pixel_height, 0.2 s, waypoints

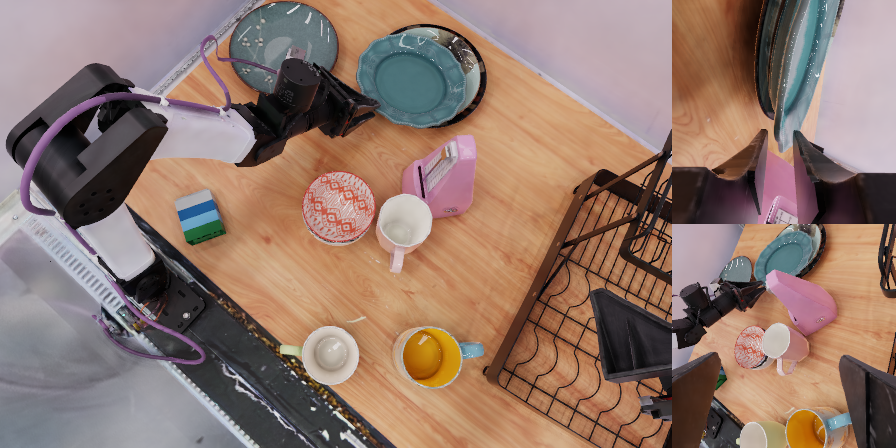R 268 405 23, 0 30 95, 80 58 -18, 86. L 54 691 392, 65 49 57, 37 -87 33, 19. Camera 763, 0 97 25, 100 0 0

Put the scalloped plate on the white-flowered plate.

R636313358500500500500 L369106075500500500501
